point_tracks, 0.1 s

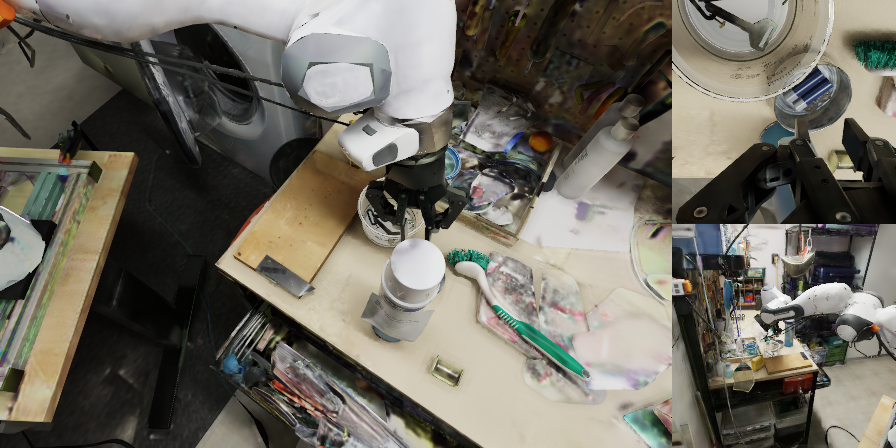R 119 16 598, 15 72 68, 93 12 -33, 32. Camera 651, 0 -45 -89
0: (414.7, 169.8, 0.516)
1: (398.9, 232.7, 0.606)
2: (433.8, 237.2, 0.589)

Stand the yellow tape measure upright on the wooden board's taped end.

0: (403.3, 149.5, 0.513)
1: (383.2, 206.3, 0.615)
2: (421.4, 210.0, 0.602)
